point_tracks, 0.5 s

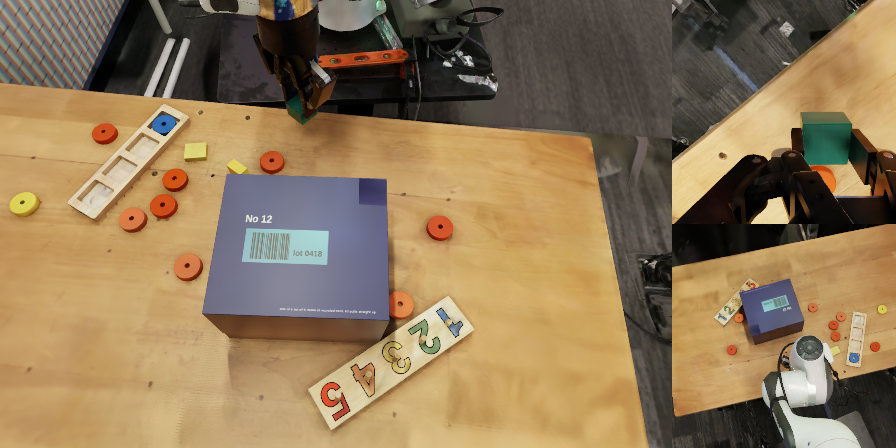R -51 -178 630, 5 45 89, 70 63 -35, 33. Camera 556, 1 -45 -89
0: (289.0, 32.3, 0.522)
1: (288.9, 92.4, 0.639)
2: (313.0, 111.5, 0.620)

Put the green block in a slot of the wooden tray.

0: (207.0, 36.5, 0.500)
1: (233.7, 102.9, 0.612)
2: (243.5, 109.3, 0.605)
